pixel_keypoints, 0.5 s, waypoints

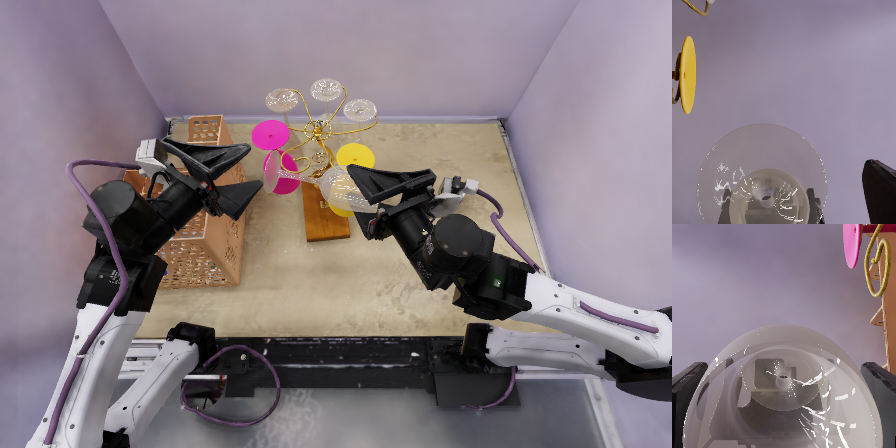R 34 -63 545, -43 -79 44, 0 48 88, 69. L -147 -92 557, 58 -72 39, 0 -48 -88, 87. Camera 859, 0 -48 -88

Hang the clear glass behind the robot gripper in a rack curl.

R559533497523419509520459486 L364490503409379502424440502
